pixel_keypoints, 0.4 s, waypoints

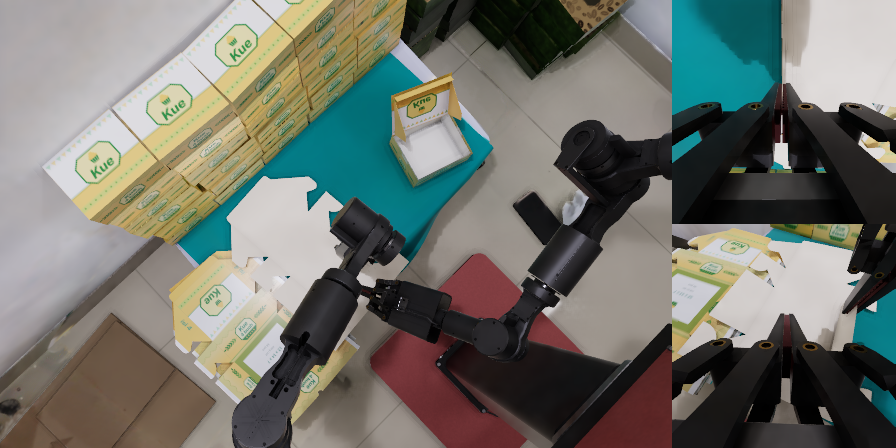R 38 136 1111, -72 -19 67, 36 -93 13, 0. L 19 34 1148, -18 -1 98, -65 75 -11, 1. Camera 1204, 0 -13 -99

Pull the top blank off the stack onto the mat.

R543614507499596507502583507 L520526500506526500510520500
